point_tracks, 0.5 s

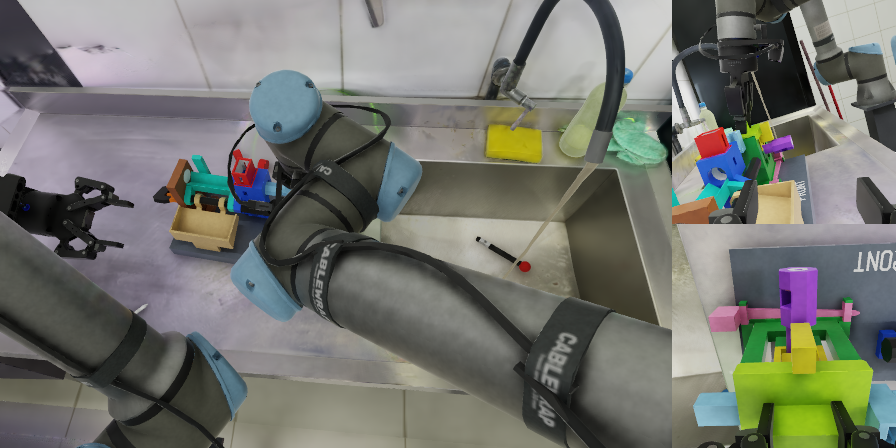R -23 -55 739, 9 24 97, -98 -14 12, 41. L -362 1 720, 99 13 -9, -14 97 -22, 67. Camera 1020, -4 -48 -88
0: (313.1, 166.8, 0.623)
1: (339.9, 194.6, 0.735)
2: (305.5, 189.9, 0.743)
10: (57.3, 215.5, 0.731)
11: (116.2, 249.3, 0.711)
12: (129.2, 200.0, 0.729)

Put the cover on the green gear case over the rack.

0: (311.7, 166.8, 0.623)
1: (342.8, 195.1, 0.734)
2: (300.5, 189.4, 0.744)
10: (57.0, 215.6, 0.731)
11: (116.1, 249.3, 0.711)
12: (129.0, 200.1, 0.729)
